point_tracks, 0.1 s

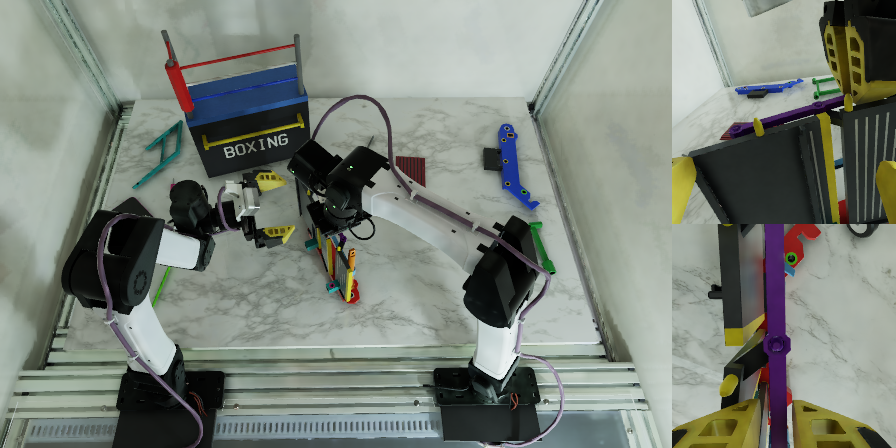R -2 -1 890, -9 25 96, 91 -38 19, 15. L -101 -37 912, 98 -17 9, 19 93 -30, 92. Camera 946, 1 -50 -87
0: (341.8, 205.5, 0.774)
1: (327.1, 226.8, 0.887)
2: (343.3, 220.0, 0.893)
10: (225.3, 216.1, 0.901)
11: (290.1, 232.0, 0.896)
12: (281.1, 180.2, 0.929)

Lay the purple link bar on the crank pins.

0: (342.9, 202.6, 0.759)
1: (328.0, 224.6, 0.871)
2: (344.0, 217.8, 0.878)
10: (225.2, 216.1, 0.901)
11: (290.2, 232.2, 0.895)
12: (281.1, 180.1, 0.929)
